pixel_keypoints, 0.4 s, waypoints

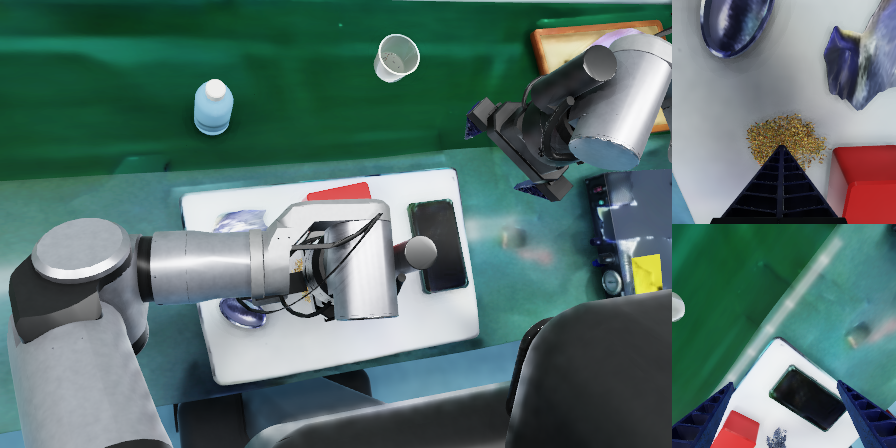R 235 -94 829, -13 4 99, 71 70 7, 103. L -30 80 849, -25 17 95, -21 -97 11, 1. Camera 850, 26 -16 -95

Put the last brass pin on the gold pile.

R697384500628359500688451500 L499569503477563503482596502
